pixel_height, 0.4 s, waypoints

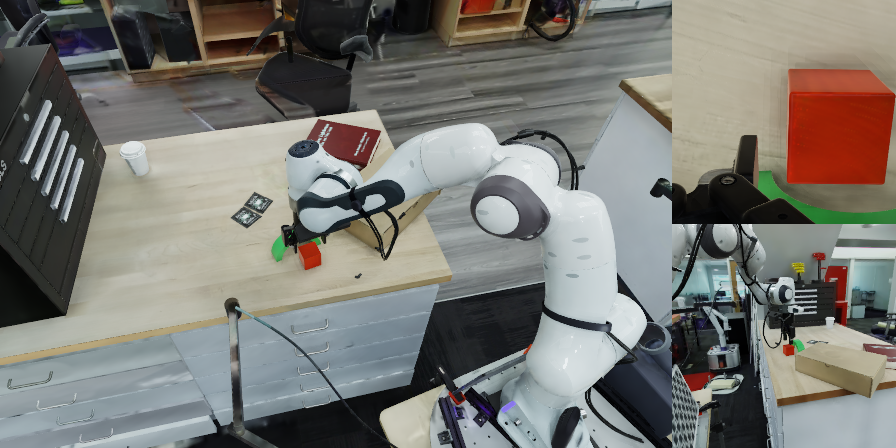R -74 981 782, 0 100 0, -92 0 -40, 80. Camera 1057, 0 75 66, 100 0 0

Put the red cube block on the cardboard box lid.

R310254037500500500499
